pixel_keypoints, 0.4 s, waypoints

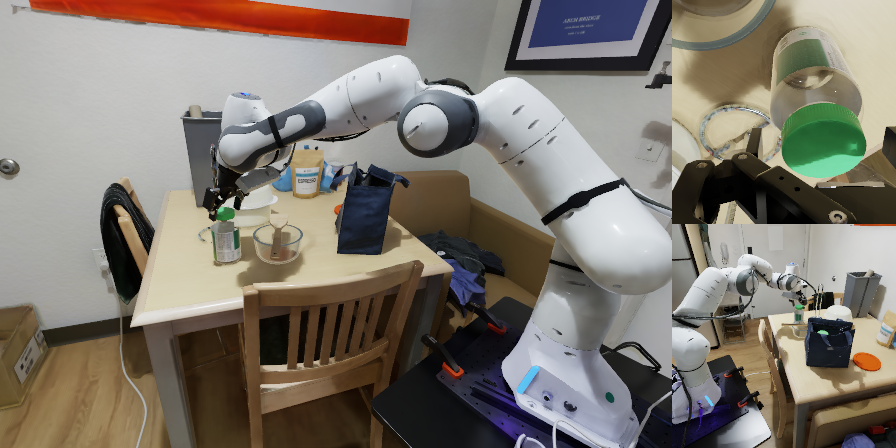R -319 -27 933, -33 78 53, -47 35 -81, 88. Camera 537, 7 -91 -42

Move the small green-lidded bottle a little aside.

R396432502403477501374495502
